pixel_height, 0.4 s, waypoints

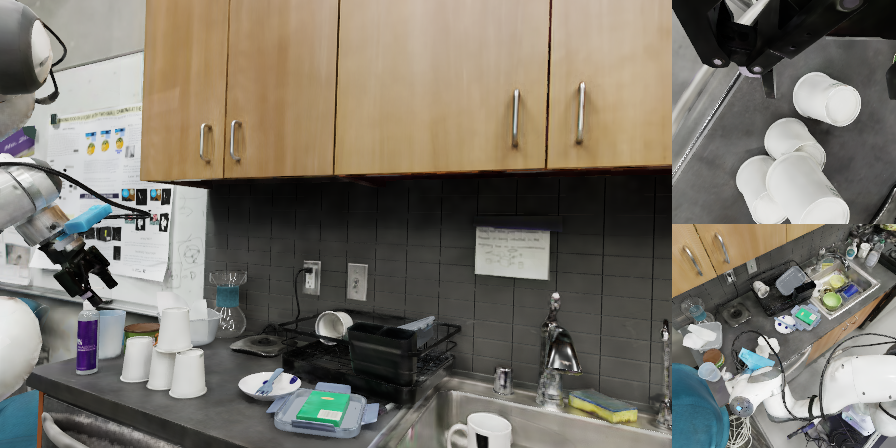R -503 168 936, 52 79 33, -12 -31 94, 80. Camera 381, 0 -1 100, 100 -3 0

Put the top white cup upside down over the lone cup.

R149297207486535546499
